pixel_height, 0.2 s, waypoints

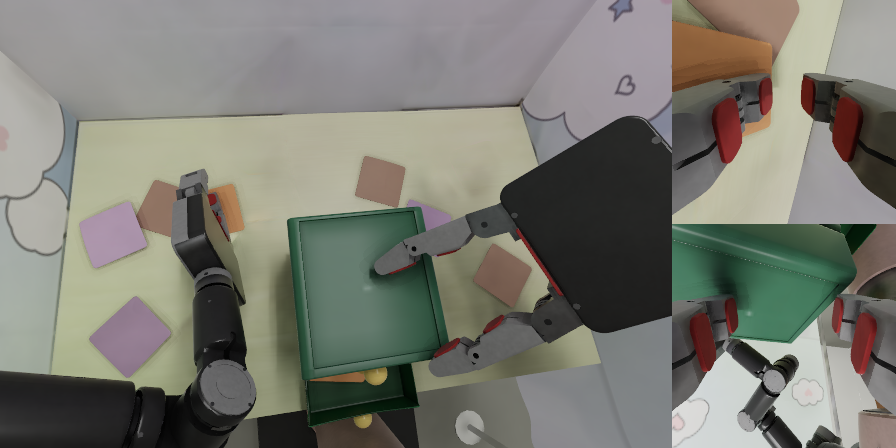R 139 383 4, -58 75 -33, 44 -6 -90, 106. L -185 598 236, -29 62 73, -24 -78 58, 38. Camera 629, 11 95 28, 99 -12 0

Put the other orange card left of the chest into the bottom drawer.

R414312246500500500499 L205192028500500500501
